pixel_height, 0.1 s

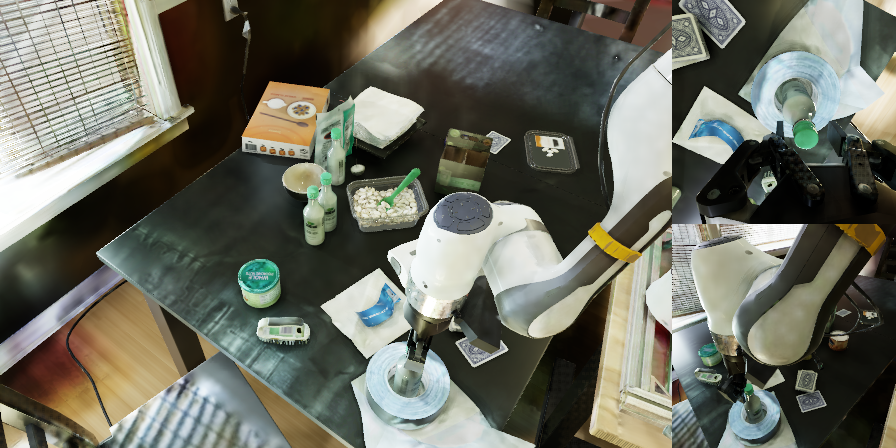R 133 800 455, -6 100 2, -28 0 -96, 54. Camera 955, 0 73 68, 100 0 0

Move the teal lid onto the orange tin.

R415350158500500500504
